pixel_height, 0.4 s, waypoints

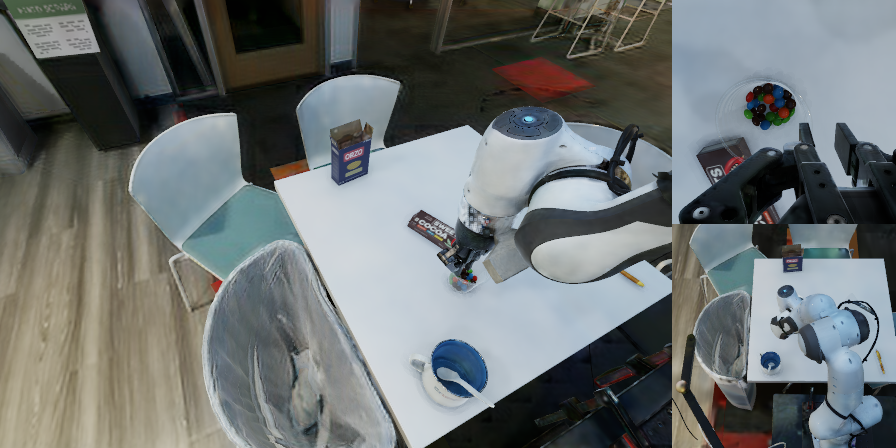R 263 547 364, 11 99 6, -89 12 -44, 23. Camera 672, 1 76 65, 100 -2 0

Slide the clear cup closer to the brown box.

R456274079503501492499
